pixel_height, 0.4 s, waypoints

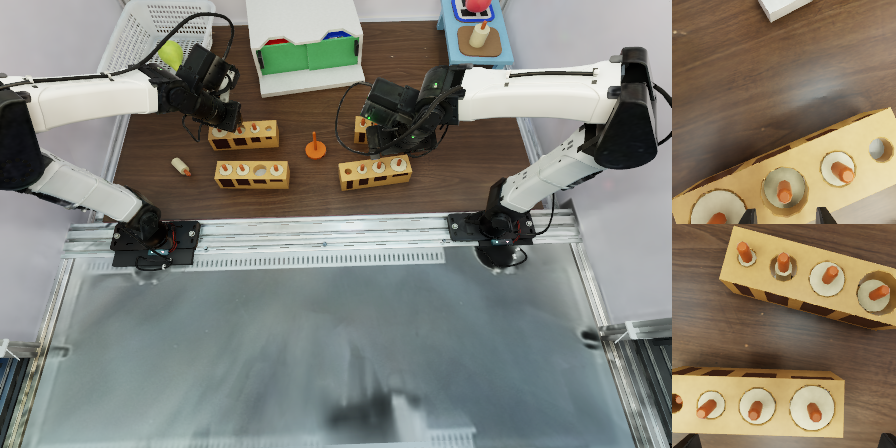R 129 616 454, -7 91 40, 98 -1 19, 89. L -259 651 557, 15 86 48, 95 1 -30, 29. Camera 746, 0 92 39, 100 0 0

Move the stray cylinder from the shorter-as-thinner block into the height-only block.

R394145130500500500500 L232119099503499499499
